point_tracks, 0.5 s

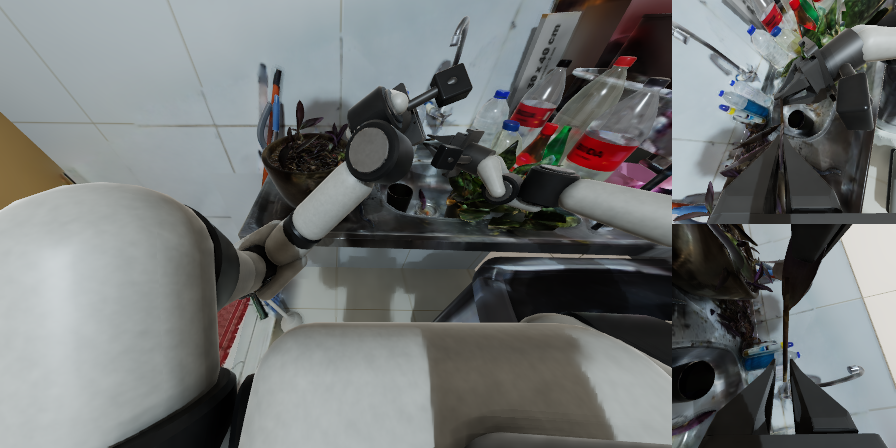R 229 -203 488, -59 -59 56, 20 -77 -60, 17. L 152 -184 412, 59 -11 80, 29 95 -8, 3. Base. Camera 421, 1 -70 -71
0: (478.7, 161.1, 0.421)
1: (426.5, 148.4, 0.499)
2: (433.8, 132.9, 0.477)
10: (387.5, 115.8, 0.316)
11: (411.6, 139.6, 0.411)
12: (408.0, 129.2, 0.413)
base: (0.000, 0.000, 0.000)

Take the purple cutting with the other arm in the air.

0: (479.0, 160.8, 0.421)
1: (428.1, 145.3, 0.495)
2: (432.8, 135.5, 0.481)
10: (387.5, 115.7, 0.316)
11: (411.5, 139.3, 0.411)
12: (408.1, 129.4, 0.413)
